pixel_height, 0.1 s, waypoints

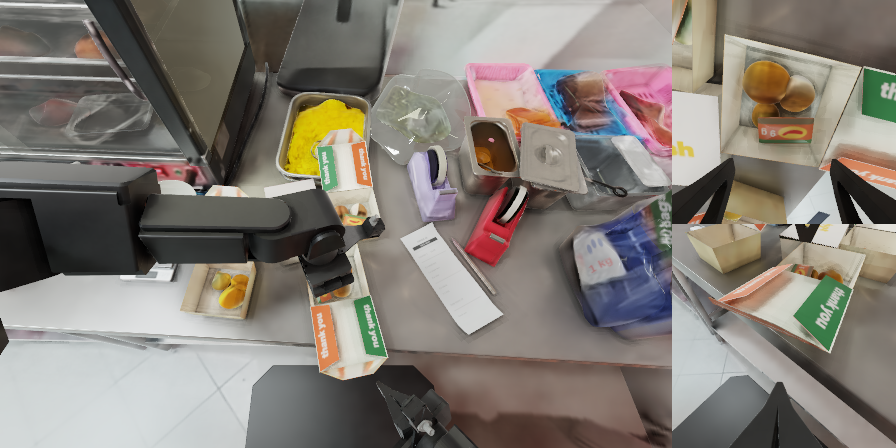R 76 548 6, -56 47 68, 77 0 63, 0. L -23 499 190, 1 100 -1, 39 -1 -92, 73. Base. Camera 595, 0 87 49, 100 0 0

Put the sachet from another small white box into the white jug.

R383389046501498500500 L323275086499502500501 B500500500
